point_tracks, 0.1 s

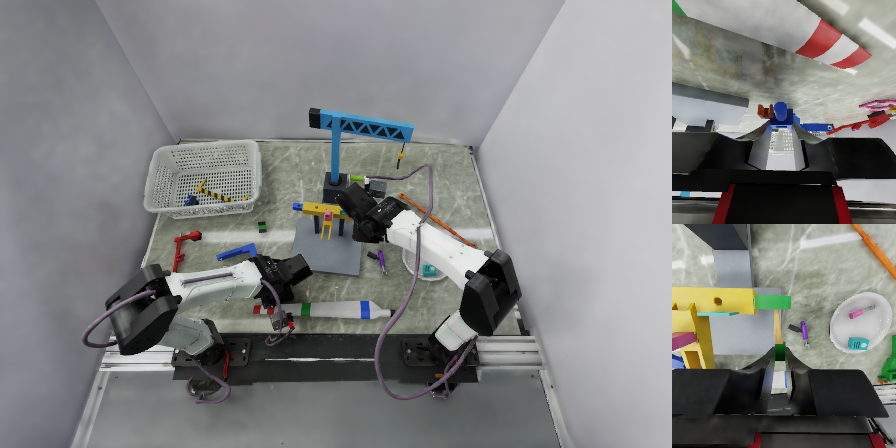R 82 30 919, 5 -4 100, 99 10 -4, 15. L -191 146 949, -17 19 97, -92 32 -23, 32. Camera 952, 2 -50 -86
0: (367.5, 238.1, 0.799)
1: (359.1, 234.0, 0.920)
2: (371.8, 235.3, 0.918)
10: (268.6, 272.8, 0.833)
11: (261.1, 278.1, 0.944)
12: (278.5, 271.7, 0.955)

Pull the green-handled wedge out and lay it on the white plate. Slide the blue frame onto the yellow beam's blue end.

0: (367.7, 242.4, 0.789)
1: (362.0, 238.3, 0.909)
2: (369.3, 239.1, 0.908)
10: (269.1, 269.2, 0.819)
11: (268.0, 272.4, 0.934)
12: (274.8, 269.8, 0.937)
